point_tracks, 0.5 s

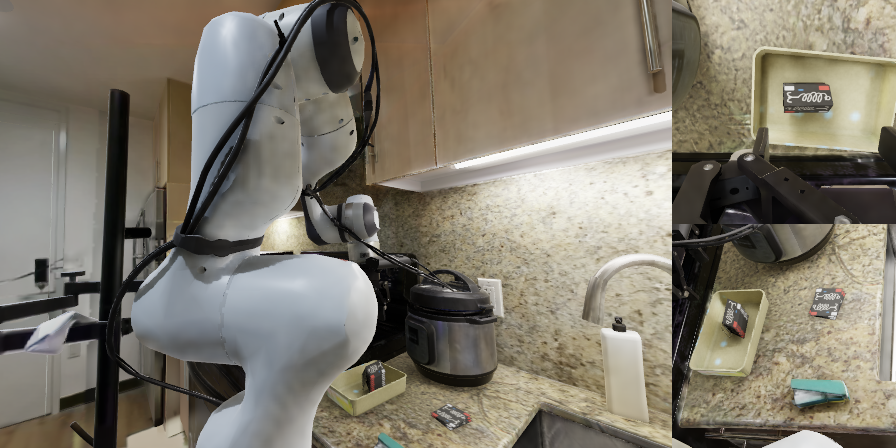R 96 267 727, 10 99 -13, -77 -1 -64, 78. Camera 404, -4 -100 6
0: (366.8, 278.0, 0.742)
1: (383.7, 319.1, 0.758)
2: (358.8, 327.5, 0.695)

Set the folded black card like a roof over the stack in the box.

done
